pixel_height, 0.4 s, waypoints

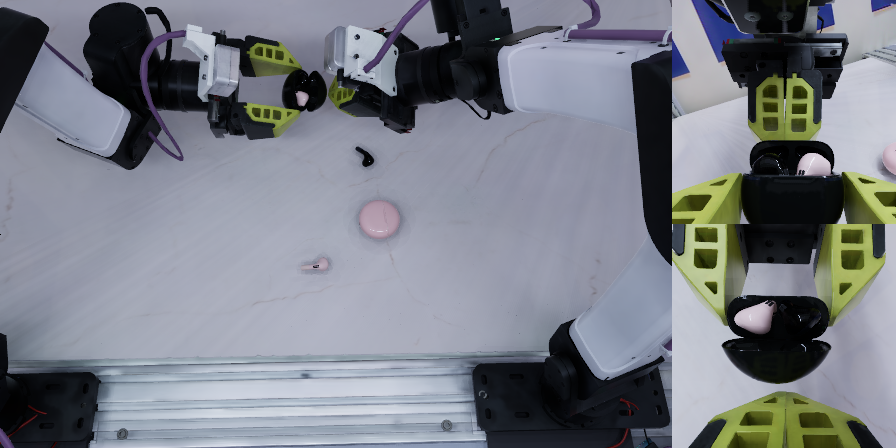R 2 603 434, -81 55 20, 4 -29 96, 0. L -50 589 428, 100 2 -4, -4 27 -96, 50. Camera 706, 0 91 41, 100 0 0

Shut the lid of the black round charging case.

R338097100499500500500 L292091117500500500459
